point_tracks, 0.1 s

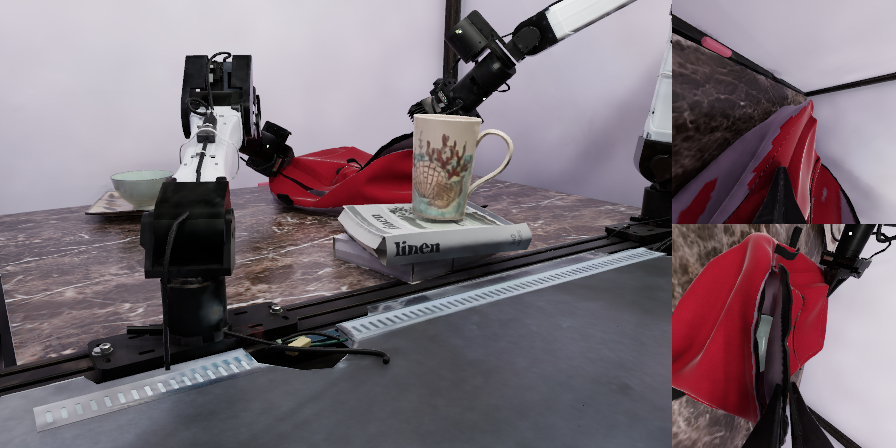R 175 -177 1135, -57 52 64, -48 -84 25, 9. L -96 -140 1280, 49 15 86, 45 -89 -10, 0. Camera 269, -1 -97 -25
0: (473.5, 89.2, 1.058)
1: (432.2, 137.0, 1.131)
2: (424.1, 124.6, 1.138)
10: (257.2, 144.0, 1.177)
11: (293.2, 154.7, 1.279)
12: (289.1, 163.1, 1.281)

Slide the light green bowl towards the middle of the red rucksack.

0: (478.2, 88.6, 1.051)
1: (435.3, 134.9, 1.126)
2: (428.4, 123.8, 1.132)
10: (255.8, 146.1, 1.178)
11: (290.6, 157.6, 1.281)
12: (286.5, 166.0, 1.282)
